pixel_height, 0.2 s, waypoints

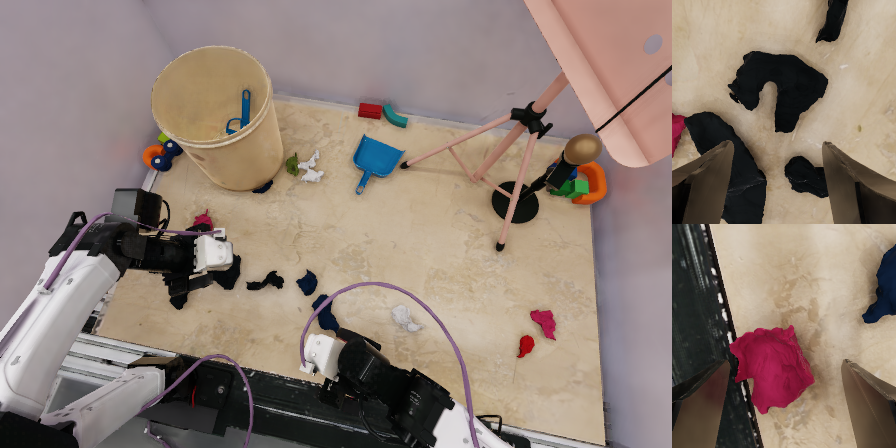R 12 714 -65, -59 80 14, 36 11 93, 81. L -282 666 137, 44 89 9, 16 2 -99, 64. Camera 751, 0 94 33, 100 0 0

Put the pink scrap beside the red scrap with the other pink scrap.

R345371026498499497501 L232268086496500527501
